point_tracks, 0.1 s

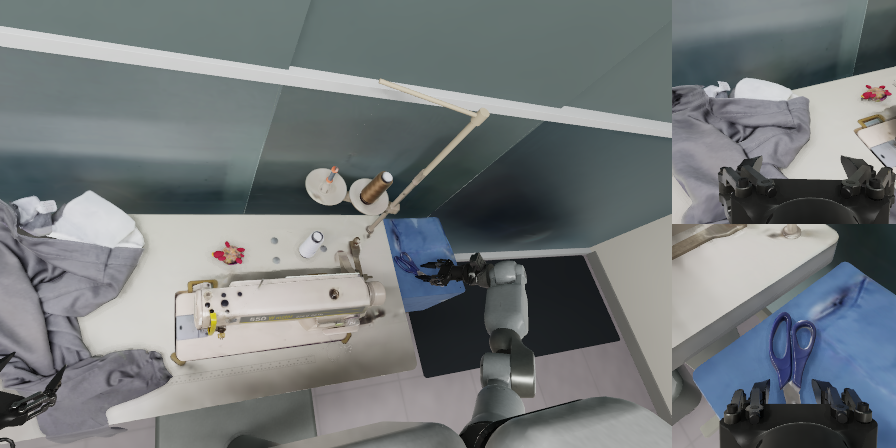R 301 169 1366, -72 5 69, 47 -70 54, 50. L -551 254 711, -2 -44 90, 92 33 19, 89. Camera 1092, 35 -42 -84
0: (452.0, 272.8, 1.283)
1: (417.1, 279.0, 1.347)
2: (424.1, 264.0, 1.385)
10: (-12.4, 419.5, 0.604)
11: (69.9, 369.0, 0.722)
12: (6.6, 353.4, 0.701)

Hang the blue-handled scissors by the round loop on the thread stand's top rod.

0: (449.0, 272.4, 1.289)
1: (414.6, 278.0, 1.354)
2: (421.2, 264.1, 1.390)
